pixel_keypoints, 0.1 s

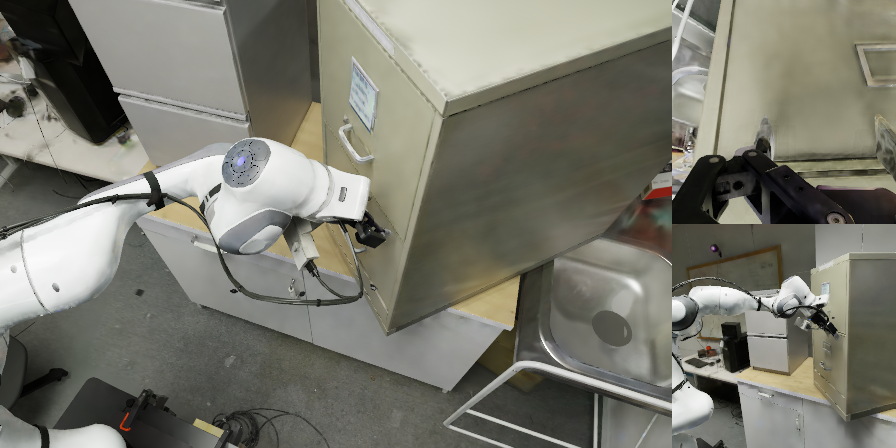R 82 -2 848, 56 19 81, -41 -78 47, 82. Camera 1107, -1 -56 -83

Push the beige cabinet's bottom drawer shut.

R504478512549527513527470509
